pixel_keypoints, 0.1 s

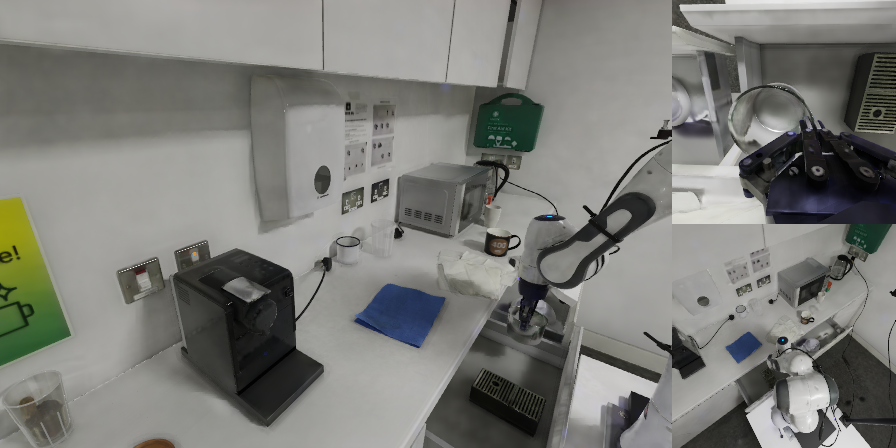R 552 301 953, 1 93 36, -63 29 -72, 4. Camera 590, 0 -93 -36

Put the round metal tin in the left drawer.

R690621501682669498681673505
